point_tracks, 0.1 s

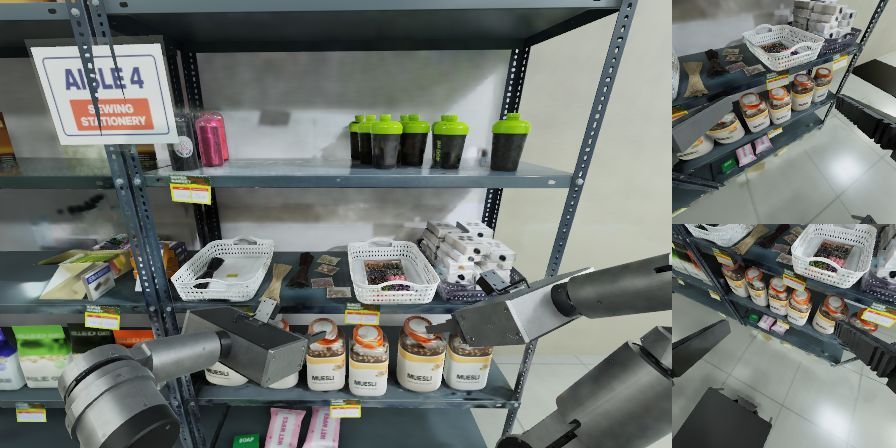R 192 152 463, -32 40 86, 90 -15 41, 92. L -69 184 525, 45 17 88, 86 16 -48, 92. Base. Camera 516, -1 -94 -33
0: (521.8, 308.0, 0.360)
1: (429.5, 330.3, 0.441)
2: (481.0, 310.0, 0.486)
10: (250.5, 337.7, 0.420)
11: (323.9, 336.7, 0.498)
12: (274.1, 316.3, 0.552)
base: (0.000, 0.000, 0.000)

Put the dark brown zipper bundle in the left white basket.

0: (521.8, 307.9, 0.360)
1: (429.5, 330.2, 0.441)
2: (481.0, 309.9, 0.486)
10: (250.6, 337.7, 0.420)
11: (324.0, 336.6, 0.498)
12: (274.1, 316.3, 0.552)
base: (0.009, 0.004, 0.000)
